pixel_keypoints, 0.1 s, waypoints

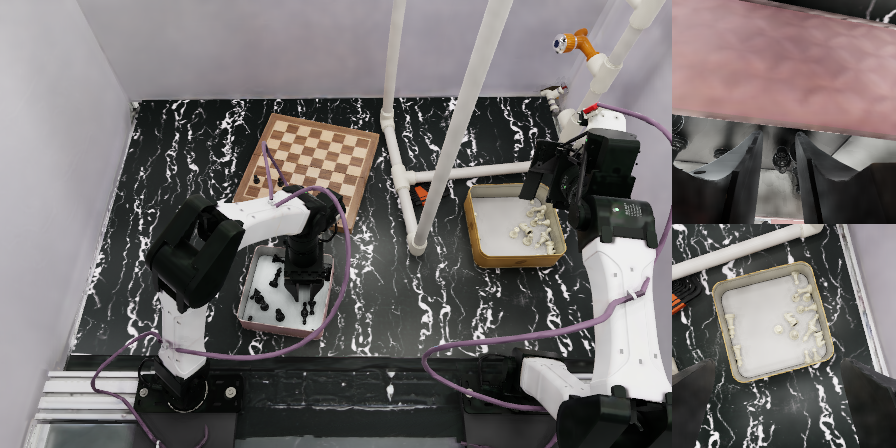R 386 -65 838, 21 -38 90, 97 18 -15, 92. L -67 145 1018, -3 60 80, 100 2 3, 24. Camera 969, -1 -51 -86

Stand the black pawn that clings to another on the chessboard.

R739480500 L465563491480606493456606494
